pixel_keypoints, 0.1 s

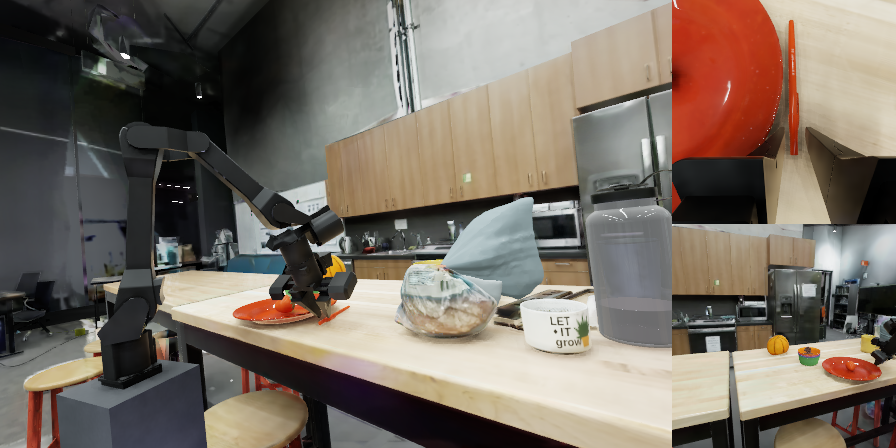R -28 191 705, 31 86 40, 88 -11 -45, 19. Camera 191, -11 -99 3

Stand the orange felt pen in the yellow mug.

R468569501480636498494636503
